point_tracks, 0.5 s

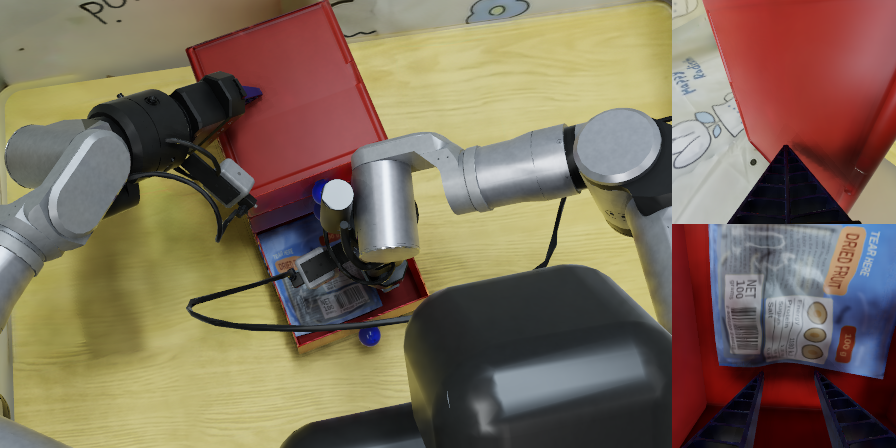R 44 47 1280, -9 30 95, -46 -86 23, 51. L -96 -155 1114, 61 -29 74, -61 41 67, 0. Camera 1266, 0 -27 -96
0: (379.2, 233.0, 1.166)
1: (380.0, 280.9, 1.272)
2: (356.0, 236.0, 1.289)
10: (182.7, 115.3, 1.026)
11: (251.2, 99.0, 1.121)
12: (260.4, 90.6, 1.108)

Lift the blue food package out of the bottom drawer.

0: (379.4, 229.9, 1.168)
1: (381.7, 278.9, 1.273)
2: (352.1, 236.8, 1.289)
10: (182.2, 121.8, 1.034)
11: (249.7, 107.8, 1.130)
12: (259.0, 99.3, 1.117)
